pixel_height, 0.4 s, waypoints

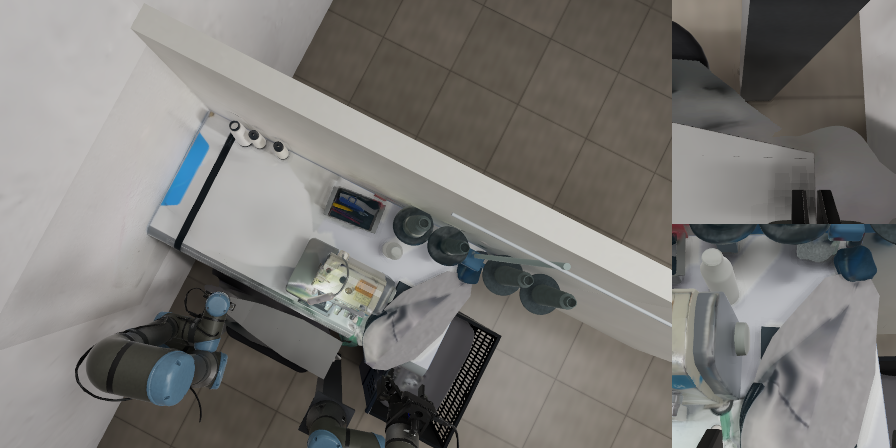R 191 1041 -376, 23 88 42, 88 -1 -47, 88. L -476 1541 -243, -29 95 -11, -86 -21 48, 8. Camera 1615, 0 100 4, 100 0 0

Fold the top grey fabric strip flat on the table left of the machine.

L215306183501500500492
